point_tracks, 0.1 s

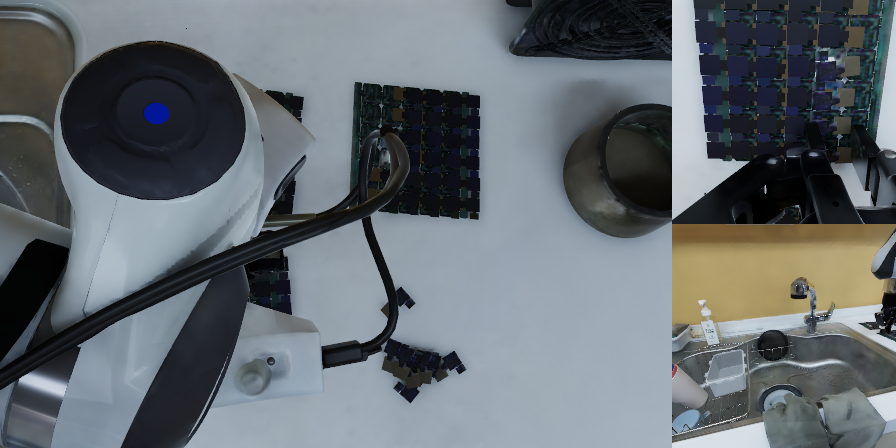R -110 41 682, -12 24 96, -99 6 -14, 22. Camera 699, 12 -23 -97
0: (180.0, 244.9, 0.567)
1: (215.2, 278.0, 0.685)
2: (158.1, 282.1, 0.680)

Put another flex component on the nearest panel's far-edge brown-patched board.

0: (180.1, 244.9, 0.567)
1: (225.5, 277.3, 0.686)
2: (147.8, 282.8, 0.678)
